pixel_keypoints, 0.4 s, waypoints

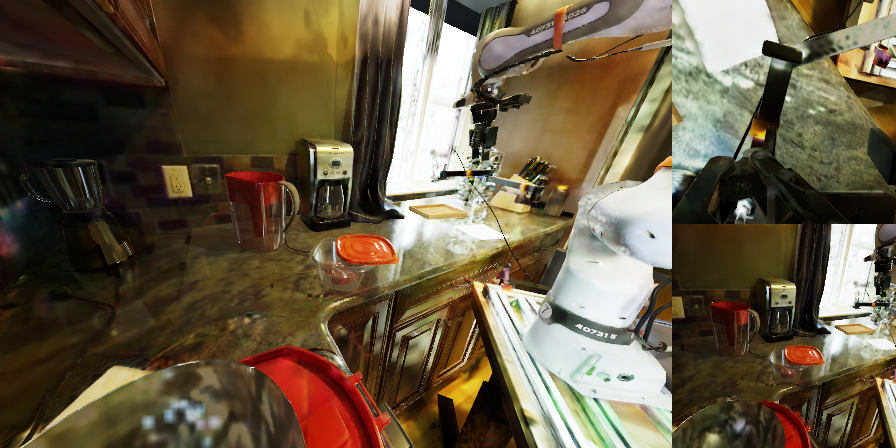R 505 -231 739, 15 93 34, -15 36 -92, 70. Camera 363, 4 -93 -37

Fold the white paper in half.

R664362560651413552665417570
